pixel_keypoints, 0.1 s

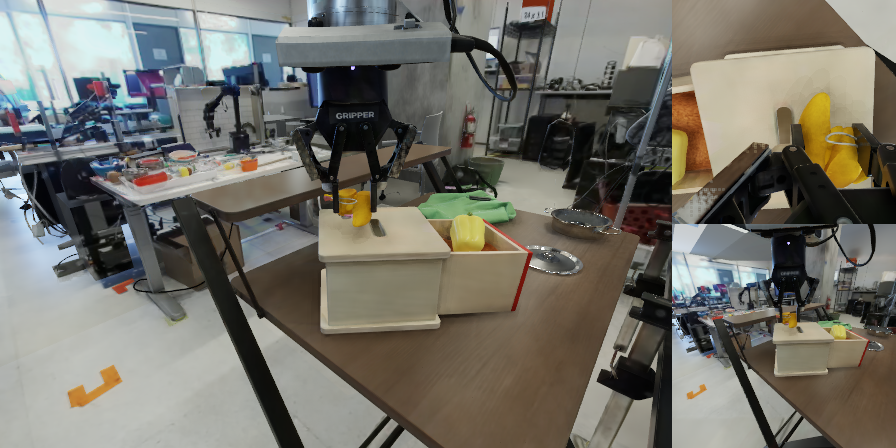R 23 -27 399, 4 93 37, -100 2 5, 41. Camera 283, -3 -92 -39

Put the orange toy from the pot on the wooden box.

R509330497520483504503484499
